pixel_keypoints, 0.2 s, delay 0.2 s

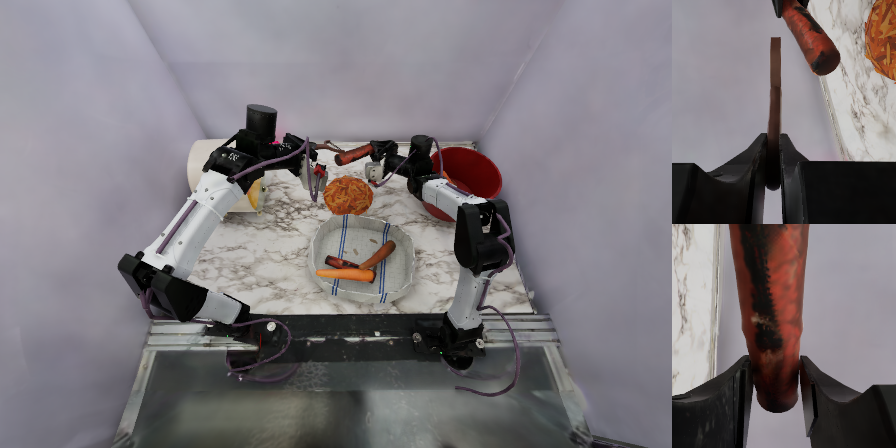R 118 -246 879, -81 -40 43, -3 -71 -71, 35. L -59 -195 690, 74 -21 64, -26 79 55, 10. Camera 853, 0 -49 -87

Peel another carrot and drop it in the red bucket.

R569393473533379446533370472 L443387519480386520483375526
